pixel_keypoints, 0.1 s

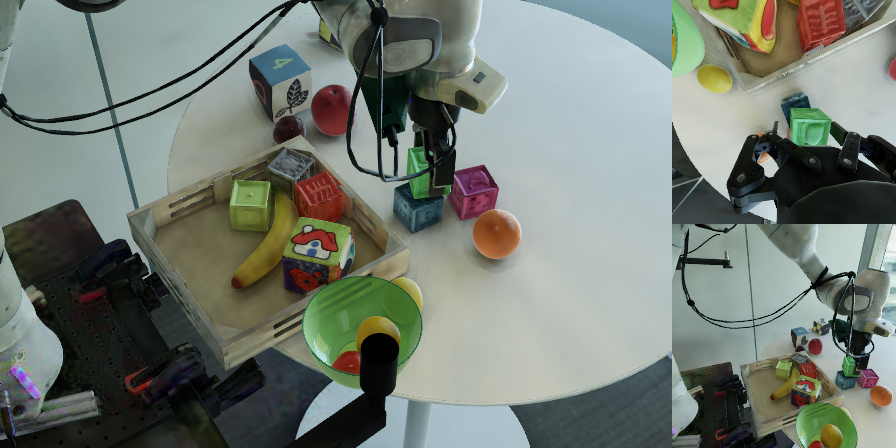R 134 -74 1325, -1 68 74, -18 -72 67, 88. Camera 1027, 0 -66 -75

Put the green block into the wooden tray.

R598330501601462502582385501
